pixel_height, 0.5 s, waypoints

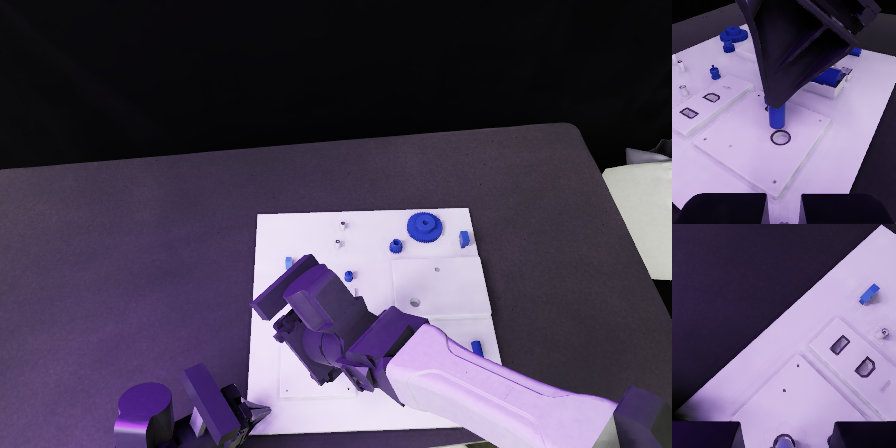R -32 738 282, -44 80 41, 68 0 74, 13. L -107 798 223, 75 38 54, 58 2 -81, 0. Camera 814, 0 82 57, 100 0 0

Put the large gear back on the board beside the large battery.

R322345099500504500487 L262419009496499501500
